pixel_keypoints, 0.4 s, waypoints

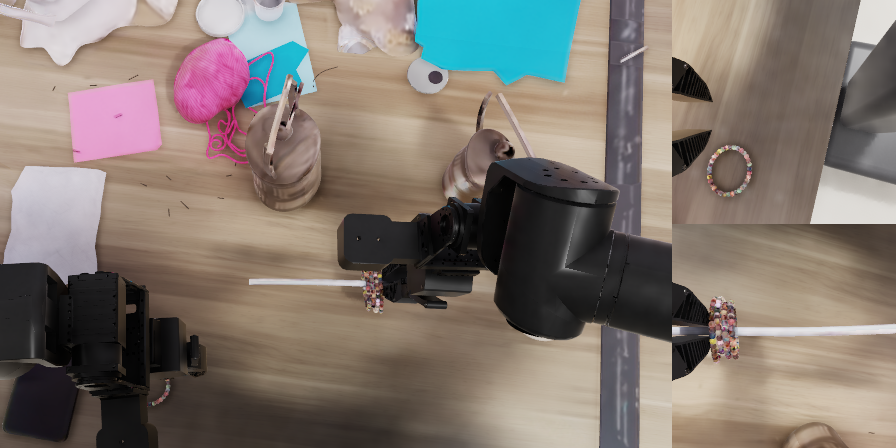R 70 69 915, -31 30 90, -5 -95 30, 7. L -178 163 894, 11 30 95, -99 11 8, 24. Camera 974, 0 -30 -96

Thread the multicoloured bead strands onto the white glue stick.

R602548500559601501558575499 L302709530310730525351726529
